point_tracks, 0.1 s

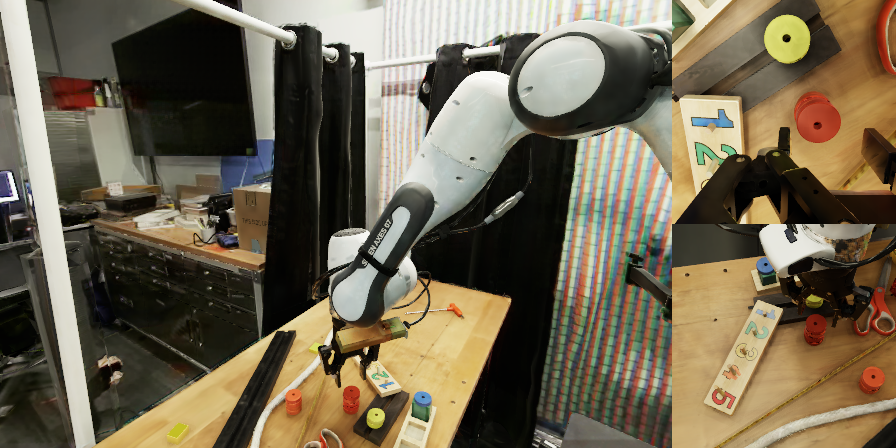R 33 346 729, 3 97 25, -93 12 -34, 52. Camera 597, -3 -97 -24
0: (349.7, 331.2, 0.699)
1: (365.3, 374.2, 0.741)
2: (335.6, 383.2, 0.717)

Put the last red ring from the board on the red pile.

0: (357.3, 308.7, 0.668)
1: (373.5, 355.2, 0.709)
2: (342.5, 364.0, 0.685)
